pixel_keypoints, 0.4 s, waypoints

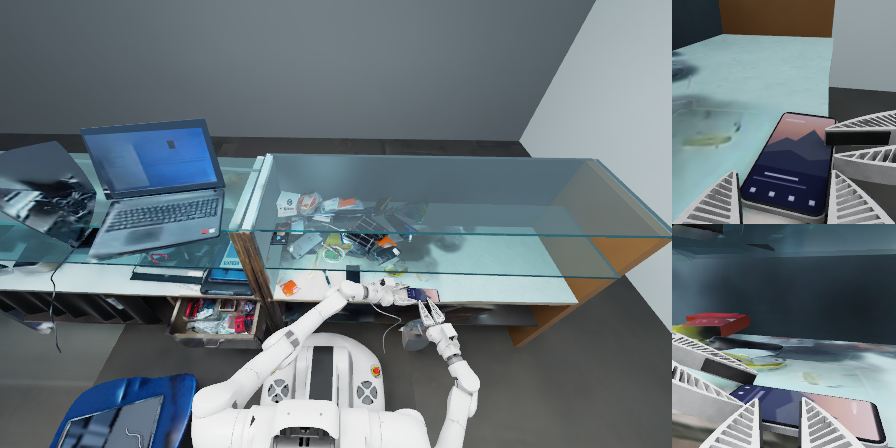R 395 352 1239, -24 -67 70, 97 -20 13, 28. L 338 319 1271, 90 13 42, 20 73 -66, 68. Camera 1569, 0 -68 -74

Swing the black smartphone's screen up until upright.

R601654503582619503594615504 L552603500576615504570593497
